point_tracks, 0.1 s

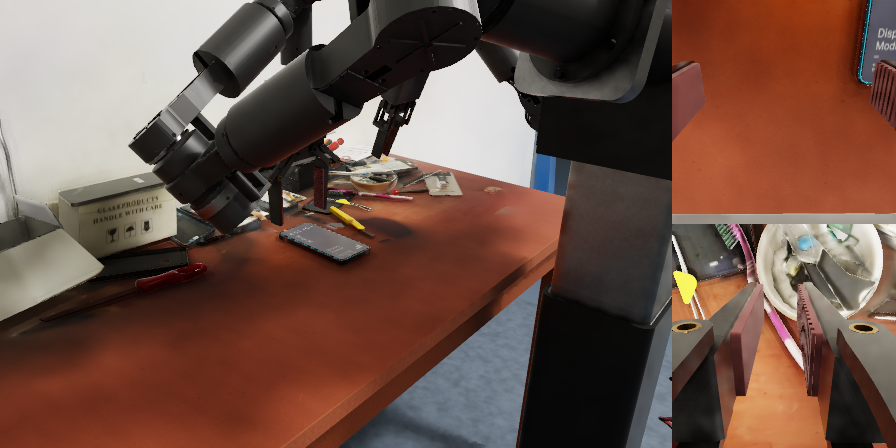R 98 -161 1298, -26 77 58, 66 -30 69, 19. L -58 -13 970, -1 92 40, 69 -28 66, 85. Camera 478, 0 -92 -40
0: (399.8, 98.9, 1.228)
1: (376.1, 150.8, 1.284)
2: (387.2, 146.9, 1.311)
10: (298.1, 142.9, 0.922)
11: (322.7, 207.1, 1.005)
12: (274.4, 225.1, 0.935)

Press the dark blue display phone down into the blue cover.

done
